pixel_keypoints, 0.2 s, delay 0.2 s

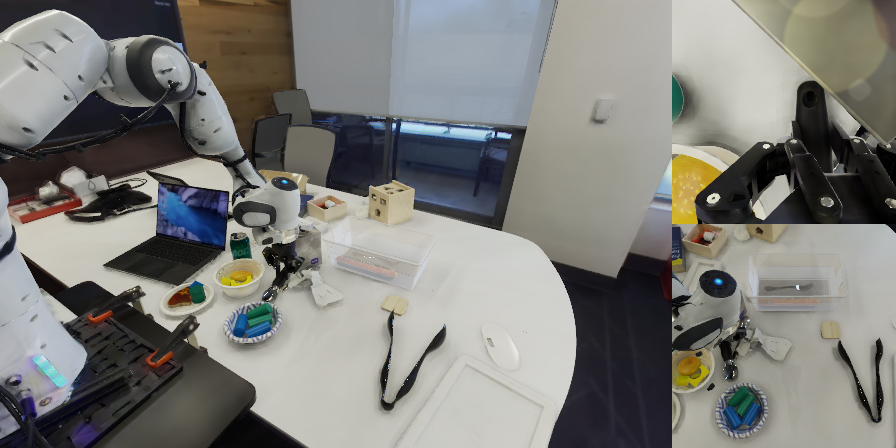R -171 162 1061, -11 78 61, 94 28 -19, 31. Camera 642, -2 -89 -45

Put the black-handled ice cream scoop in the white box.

R448535502445574499451577505
